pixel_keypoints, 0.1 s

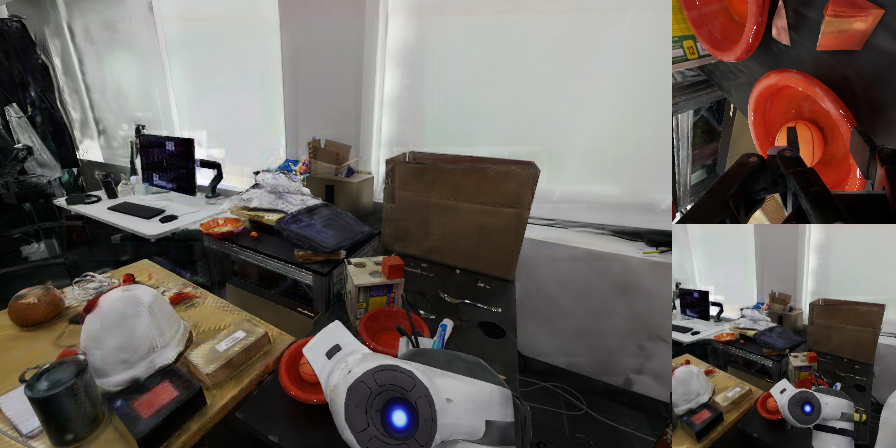R 19 286 538, -5 41 91, -12 90 -41, 43. Camera 564, 1 -93 -36

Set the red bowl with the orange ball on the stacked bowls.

R498772470495718477494773491
